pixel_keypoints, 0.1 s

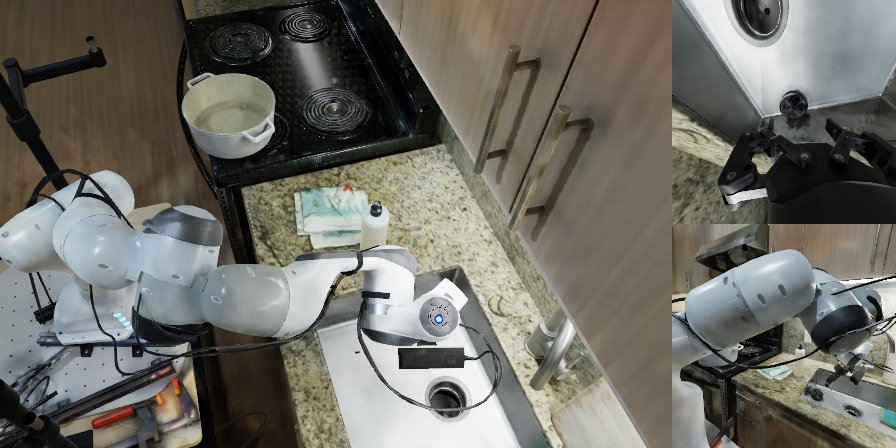R 193 229 1279, 4 21 98, -100 1 4, 88. Camera 1149, 0 -60 -80

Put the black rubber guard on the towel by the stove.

R591640517603639518563646513
